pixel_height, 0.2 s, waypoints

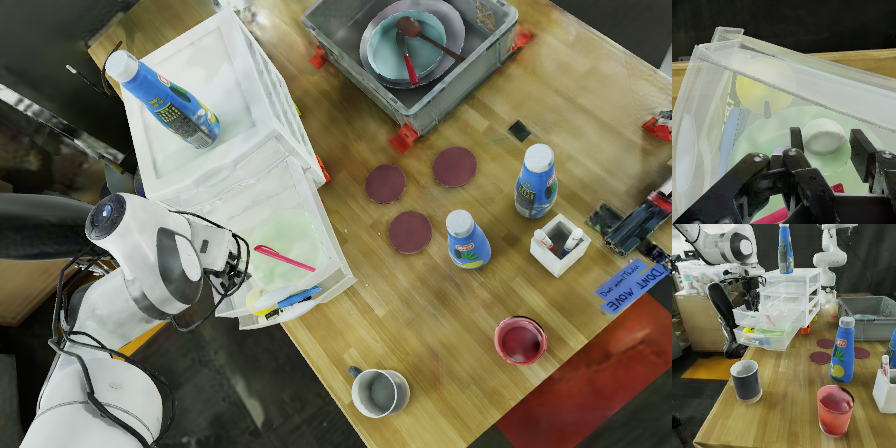R -488 823 206, 0 100 0, -55 0 83, 35. Camera 979, -32 90 30, 94 33 0

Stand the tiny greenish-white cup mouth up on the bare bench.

R232266185500500500465
